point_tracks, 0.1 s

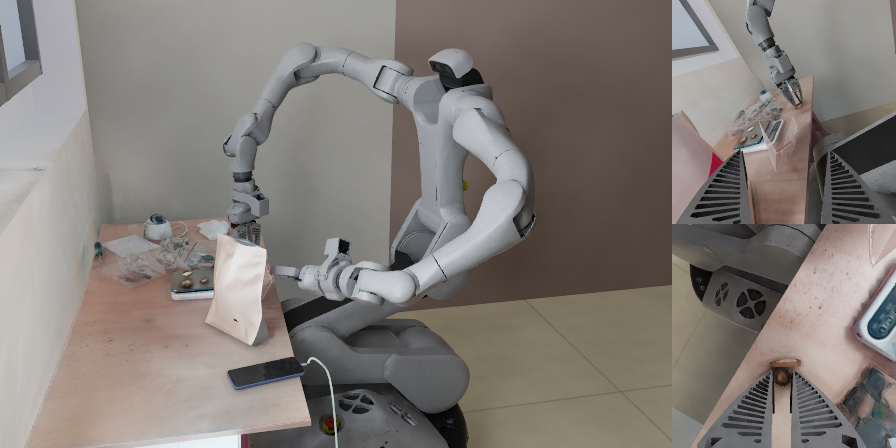R -262 98 2115, 3 95 30, -73 23 -64, 22. L -106 130 1729, -54 3 84, 81 31 50, 103. Base. Camera 834, 0 -94 -34
0: (246.2, 218.6, 2.078)
1: (254.6, 254.8, 2.128)
2: (243.3, 258.5, 2.101)
10: (318.0, 278.6, 1.628)
11: (313.4, 283.6, 1.760)
12: (271.4, 270.0, 1.698)
base: (0.000, 0.000, 0.000)

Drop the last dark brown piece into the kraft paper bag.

0: (245.2, 217.1, 2.076)
1: (253.2, 253.6, 2.125)
2: (242.7, 256.9, 2.100)
10: (318.0, 278.6, 1.628)
11: (313.6, 283.6, 1.760)
12: (271.3, 269.9, 1.698)
